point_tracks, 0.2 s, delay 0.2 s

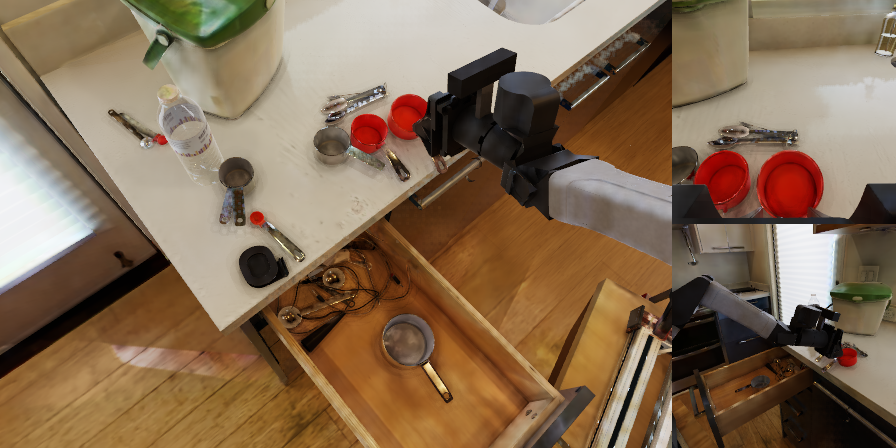R 150 -162 705, -51 -56 66, 85 -46 26, 38. Camera 615, 1 -45 -89
0: (480.9, 158.3, 0.626)
1: (413.4, 132.2, 0.698)
2: (441.6, 117.8, 0.713)

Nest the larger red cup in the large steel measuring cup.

0: (481.8, 157.5, 0.633)
1: (415.1, 131.3, 0.704)
2: (443.2, 117.2, 0.719)
